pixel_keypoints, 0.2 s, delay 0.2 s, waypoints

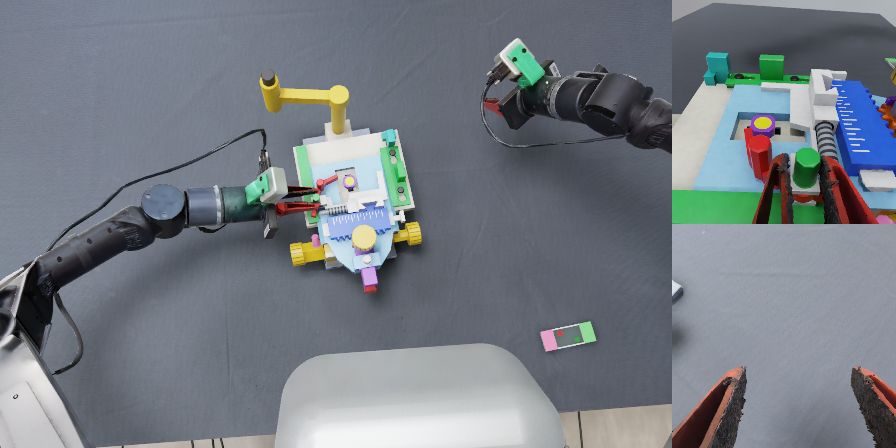R 271 -214 956, -39 -29 87, 74 -67 11, 55. L -40 -40 951, 95 -8 31, 17 94 -28, 19. Camera 1035, 0 -26 -97

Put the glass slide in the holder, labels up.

R718316500648328500682282500 L389473492465479493462449492
